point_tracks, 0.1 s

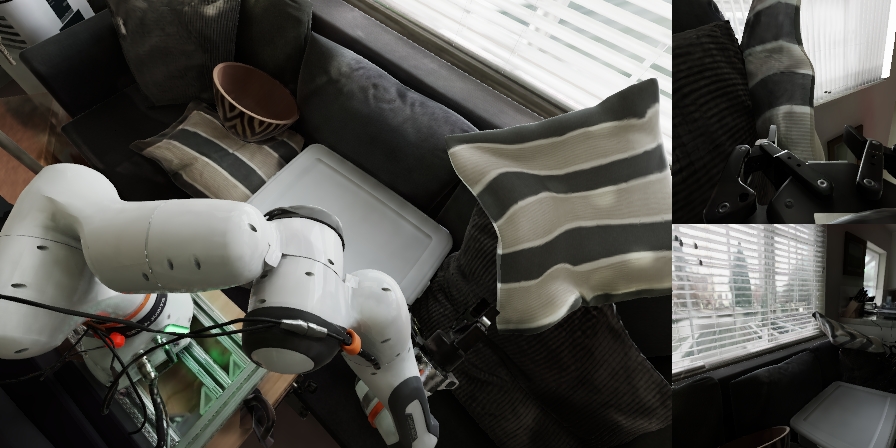R 321 167 753, 67 -73 -13, -21 -1 -98, 81. Camera 1119, 0 -45 -89
0: (449.9, 344.4, 0.769)
1: (486.4, 299.9, 0.802)
2: (496.6, 309.9, 0.703)

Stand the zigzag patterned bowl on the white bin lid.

0: (428.7, 338.2, 0.765)
1: (463.1, 293.3, 0.811)
2: (472.2, 299.0, 0.707)
